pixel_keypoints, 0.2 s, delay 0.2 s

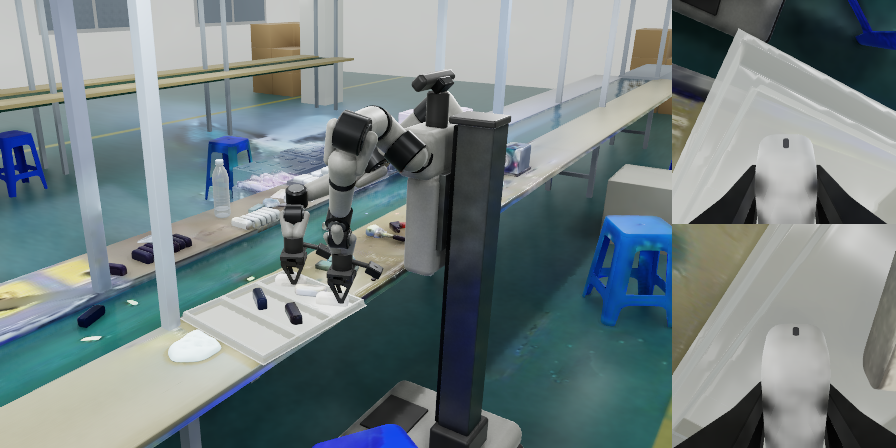R -121 159 1833, 0 94 35, -9 34 -93, 27. L 16 200 1720, 0 94 35, -21 34 -92, 27. Camera 807, 0 -94 -34

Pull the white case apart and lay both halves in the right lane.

R458524500460574505457588495 L506549500503617495508601505
